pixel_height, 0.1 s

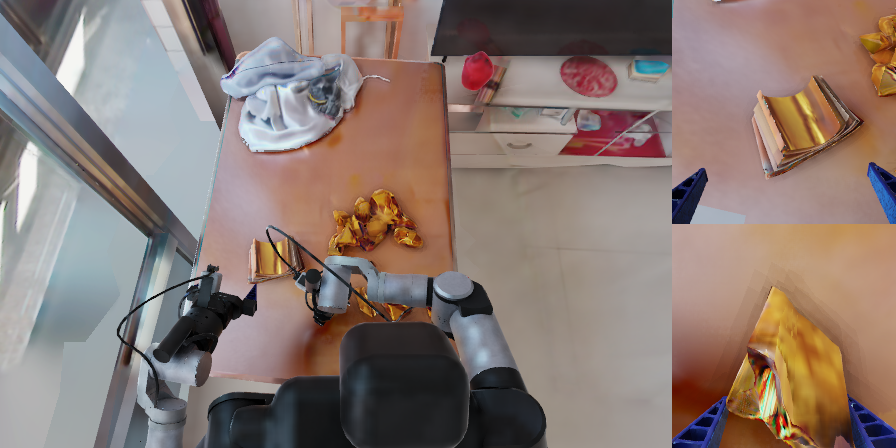R -39 1227 264, -14 99 5, 54 3 84, 73. L -274 1041 289, 21 58 79, 97 -3 -24, 103. Camera 1258, -2 92 39, 100 2 0

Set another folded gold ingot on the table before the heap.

R330307029500500500498
